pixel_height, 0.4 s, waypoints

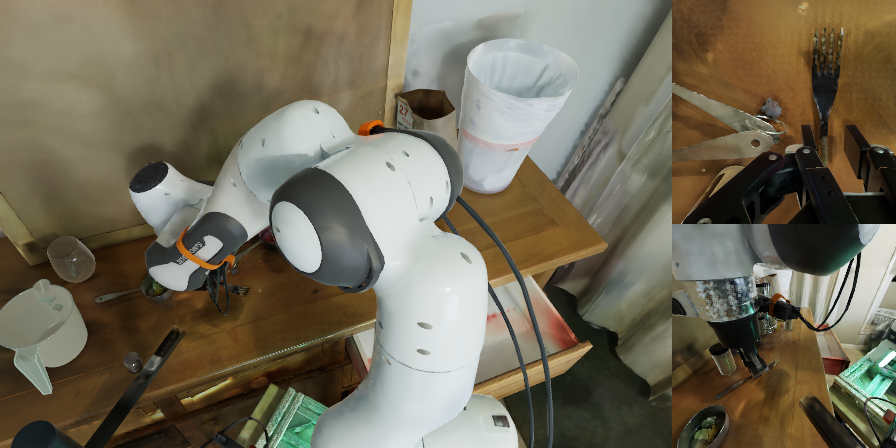R -249 871 545, 11 99 6, -35 10 -93, 27. Camera 898, 1 78 63, 100 -2 0

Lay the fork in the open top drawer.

R215280018501501500501
